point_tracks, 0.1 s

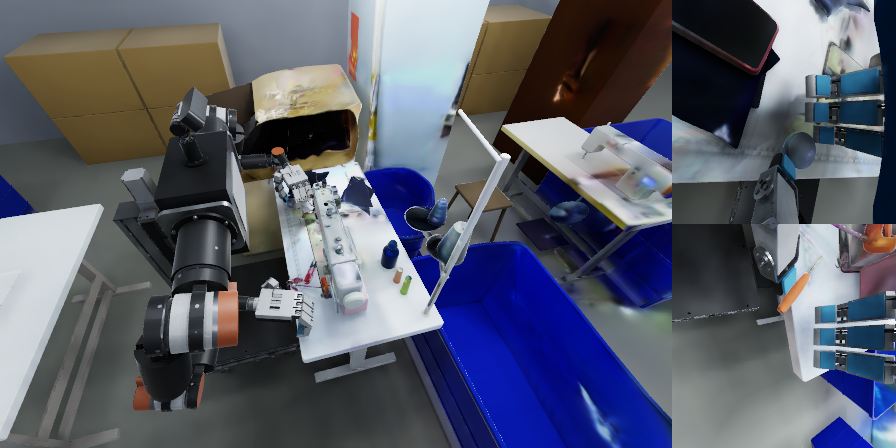R -156 330 1044, 1 72 70, -83 -38 41, 41, tips -99 -62 138, -104 -118 139, -76 -132 134, -50 -148 131. L -222 -110 1427, -3 70 71, 86 37 -34, 25, tips -100 63 137, -100 117 136, -62 112 121, -34 124 113. Camera 1038, 0 -67 -74
0: (289.4, 296.0, 0.961)
1: (299.9, 318.0, 1.031)
2: (287.2, 309.4, 1.057)
3: (-0.099, -0.062, 0.138)
4: (-0.104, -0.118, 0.139)
5: (-0.076, -0.132, 0.134)
6: (-0.050, -0.148, 0.131)
10: (289.6, 183.0, 1.341)
11: (295.5, 203.8, 1.419)
12: (288.2, 200.6, 1.435)
13: (-0.100, 0.063, 0.137)
14: (-0.100, 0.117, 0.136)
15: (-0.062, 0.112, 0.121)
16: (-0.034, 0.124, 0.113)

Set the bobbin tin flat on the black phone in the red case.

0: (289.4, 296.0, 0.961)
1: (300.0, 318.0, 1.031)
2: (287.1, 309.4, 1.057)
10: (296.4, 175.0, 1.363)
11: (302.9, 195.0, 1.444)
12: (295.3, 193.0, 1.456)
